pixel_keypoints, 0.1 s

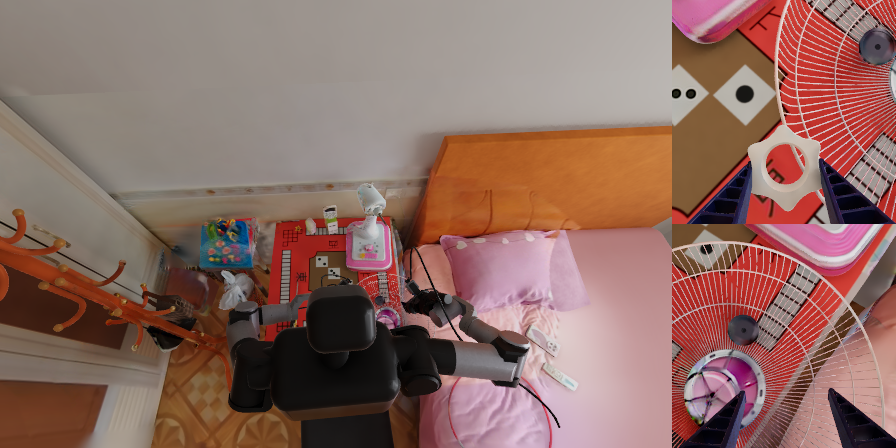R 321 333 1359, -34 3 94, 80 -53 30, 64. L 32 349 1420, 41 7 91, 72 58 -37, 50. Camera 1511, -2 -51 -86

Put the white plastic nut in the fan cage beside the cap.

R587619500563620498579601501 L505621501518620503514613494
